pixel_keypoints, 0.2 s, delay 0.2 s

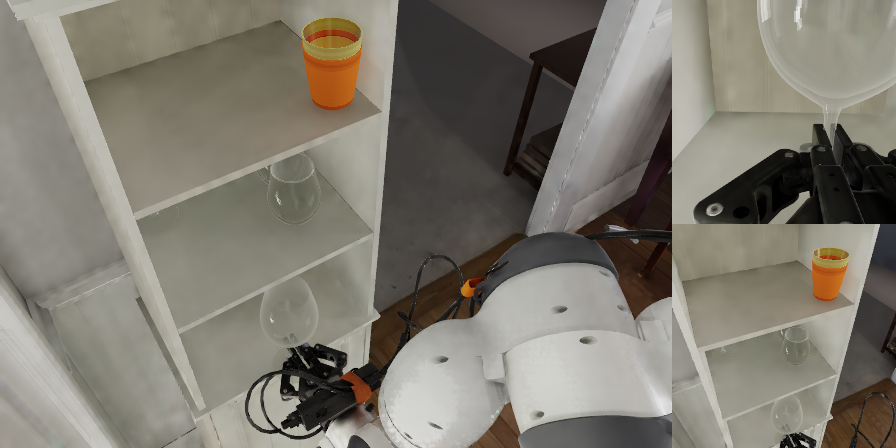R -77 207 1022, -55 -61 56, 83 -41 37, 9. Camera 981, 0 -67 -74

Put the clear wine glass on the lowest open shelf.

R478728529439657531448649528
